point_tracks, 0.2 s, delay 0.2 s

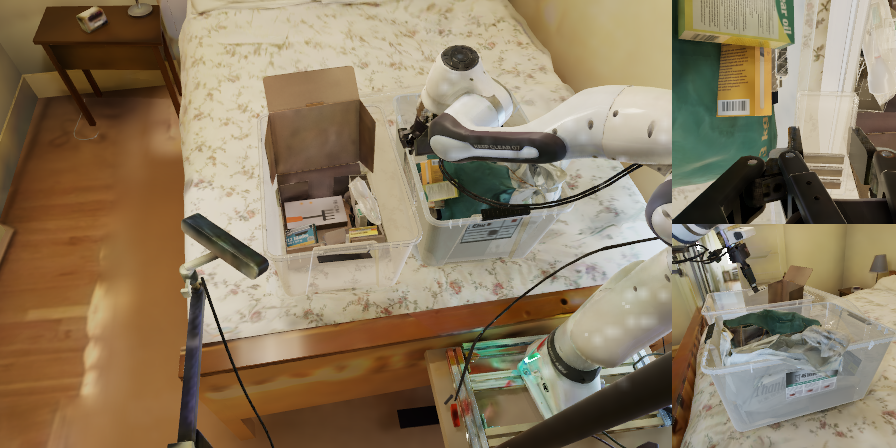R 212 -192 1144, -5 33 94, -99 11 -9, 36. Camera 1103, 0 -57 -82
0: (430.1, 123.6, 1.031)
1: (429.3, 148.1, 1.146)
2: (408.0, 150.1, 1.142)

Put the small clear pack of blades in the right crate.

0: (438.7, 126.2, 1.029)
1: (430.7, 150.3, 1.144)
2: (423.1, 150.9, 1.143)
